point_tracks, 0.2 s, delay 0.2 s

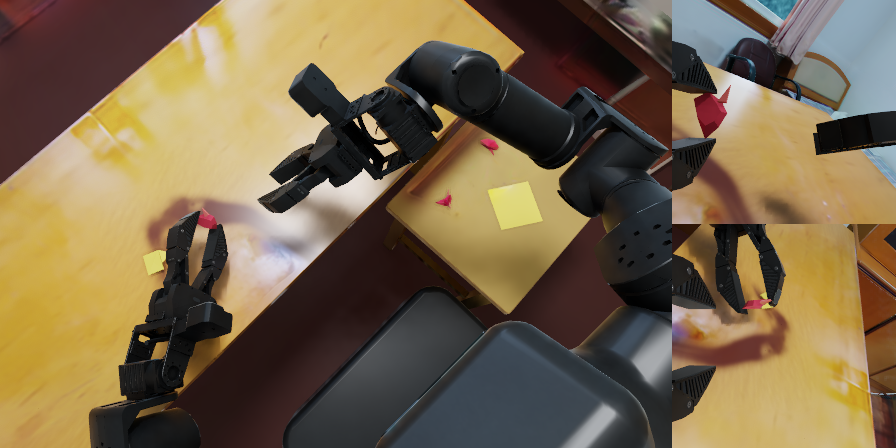R -99 -54 817, -71 32 62, 23 -73 64, 55. L -214 2 843, 8 -85 52, 59 46 67, 43. Camera 904, 0 -23 -97
0: (326.7, 159.2, 0.742)
1: (265.6, 206.7, 0.793)
2: (280.2, 173.9, 0.841)
10: (186.9, 293.6, 0.781)
11: (218.1, 234.0, 0.864)
12: (188.8, 216.3, 0.822)

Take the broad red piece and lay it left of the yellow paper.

0: (390.8, 172.4, 0.766)
1: (329.9, 206.1, 0.840)
2: (352.8, 177.4, 0.881)
10: (159.8, 305.2, 0.750)
11: (192.7, 250.6, 0.846)
12: (166.4, 234.7, 0.820)
